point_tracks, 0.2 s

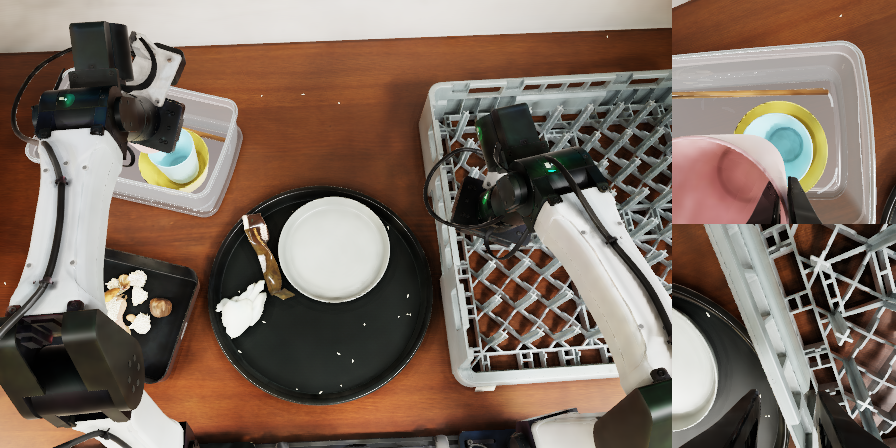R 198 -2 798, -8 18 98, 95 31 2, 28. L -251 -150 796, 1 -17 98, 96 29 4, 6. Camera 902, 0 -36 -93
0: (506.1, 205.4, 0.680)
1: (458.3, 217.6, 0.797)
2: (490.2, 228.2, 0.798)
10: (129.1, 117.8, 0.678)
11: (169.2, 121.7, 0.797)
12: (151.8, 116.4, 0.796)

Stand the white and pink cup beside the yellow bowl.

0: (461.4, 249.4, 0.664)
1: (418.2, 240.8, 0.781)
2: (443.8, 261.9, 0.784)
10: (75.2, 90.6, 0.674)
11: (120.8, 92.3, 0.791)
12: (107.0, 88.0, 0.790)
